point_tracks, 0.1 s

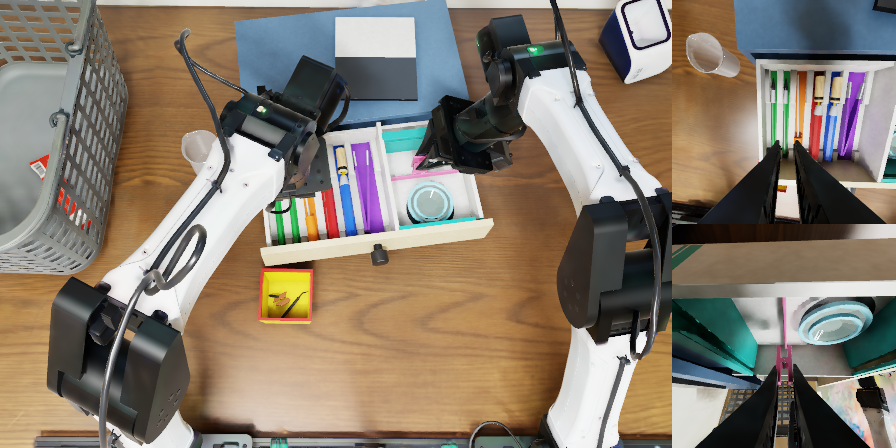R 125 -92 855, -54 32 78, 14 95 -29, 13. L -62 -58 804, -4 9 100, 99 -13 5, 15. Camera 898, 0 -33 -94
0: (485.2, 121.8, 0.762)
1: (421.3, 149.3, 0.860)
2: (425.5, 170.6, 0.850)
10: (285.8, 163.7, 0.685)
11: (302.3, 178.8, 0.805)
12: (276.6, 182.2, 0.803)

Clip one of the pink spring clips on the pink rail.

0: (484.8, 121.1, 0.762)
1: (422.0, 152.9, 0.859)
2: (424.5, 165.7, 0.853)
10: (285.9, 163.7, 0.685)
11: (302.1, 178.9, 0.805)
12: (276.8, 182.1, 0.804)
